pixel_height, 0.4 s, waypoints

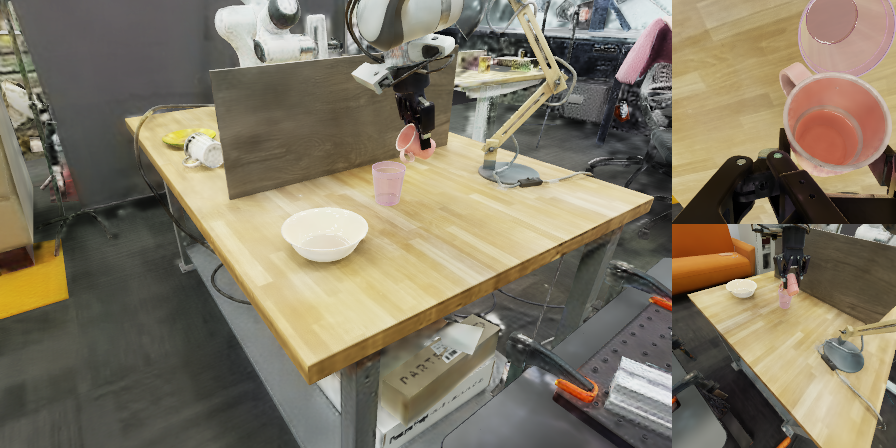R 173 279 875, 20 98 5, -24 0 97, 56. Camera 421, -1 48 88, 100 2 0

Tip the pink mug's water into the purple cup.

R431158122492511549461
